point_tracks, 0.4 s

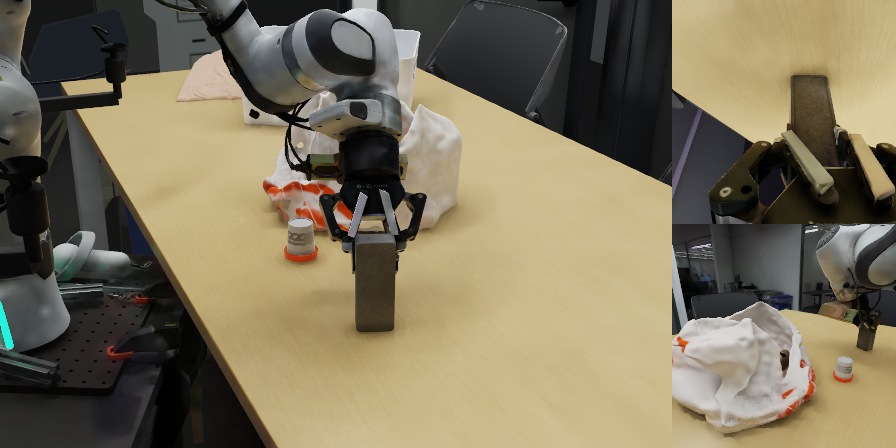R 49 52 1136, 2 96 -28, 100 -1 5, 47. Camera 591, 0 -92 -40
0: (371.5, 175.8, 1.170)
1: (348.6, 265.1, 1.135)
2: (400.7, 264.5, 1.138)

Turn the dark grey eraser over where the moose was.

0: (371.5, 175.6, 1.173)
1: (364.2, 264.5, 1.138)
2: (386.0, 264.1, 1.139)
